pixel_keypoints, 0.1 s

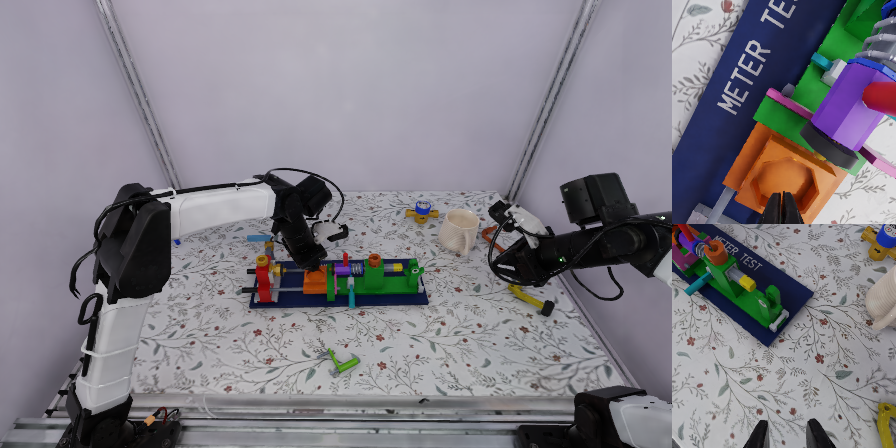R 310 74 607, -42 25 87, 76 -43 49, 21. L -53 102 766, 24 66 72, 51 54 -67, 0. Camera 660, -2 -77 -64

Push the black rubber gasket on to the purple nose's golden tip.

R728541500658565502667551498 L462518505481569504477561504
